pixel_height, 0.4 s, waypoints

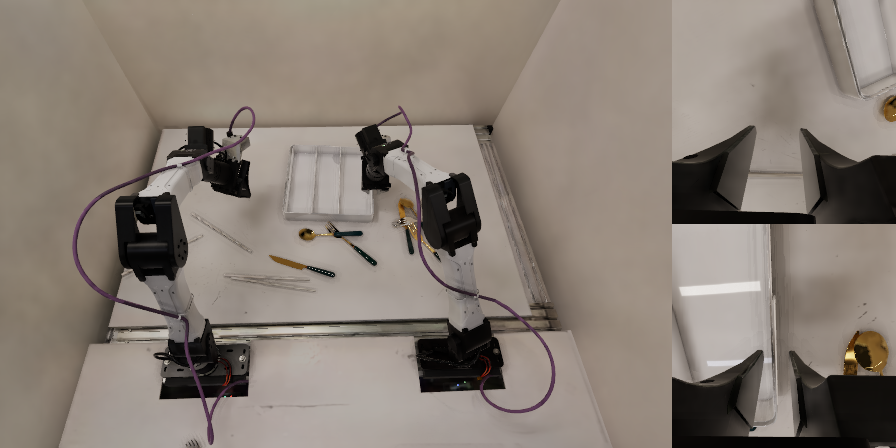R 122 902 670, 4 89 45, 100 -2 -4, 25. L -260 851 624, 39 80 46, 89 -19 -42, 40. Camera 954, 1 86 52, 100 -1 0

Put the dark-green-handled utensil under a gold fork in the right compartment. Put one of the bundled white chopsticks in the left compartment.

R372183096508475504501 L213206096498516516501
